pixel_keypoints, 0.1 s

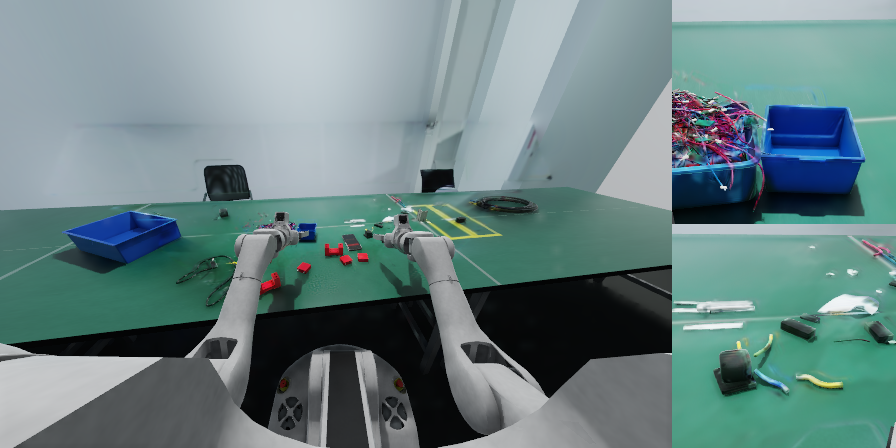R 242 56 878, 0 -2 100, 100 0 0, 119. L -197 43 880, 2 -3 100, 100 -1 -2, 119. Base. Camera 574, 0 -89 -46

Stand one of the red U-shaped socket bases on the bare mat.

L451517500 B509497498
